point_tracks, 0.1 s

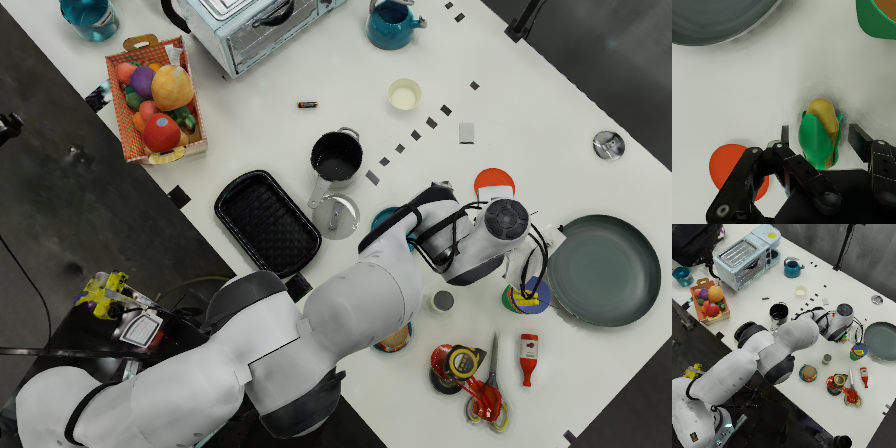R 345 41 1173, 21 15 97, -66 75 3, 66. Camera 1179, 0 -23 -97
0: (495.5, 235.7, 1.057)
1: (504.2, 228.0, 1.172)
2: (478.4, 257.0, 1.175)

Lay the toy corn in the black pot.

0: (495.2, 235.7, 1.058)
1: (504.1, 227.7, 1.173)
2: (478.1, 256.9, 1.175)
